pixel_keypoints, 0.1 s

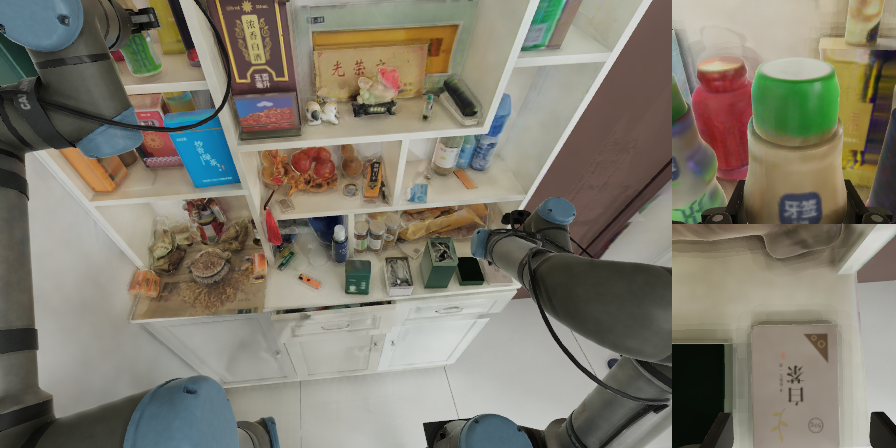R 539 124 1054, 2 50 87, 100 -3 -1, 88. L -370 -352 581, -23 -48 85, 97 -21 15, 61. Camera 972, -2 -64 -77

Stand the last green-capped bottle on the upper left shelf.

R683533500650558500681557500 L272198526308201517284205527
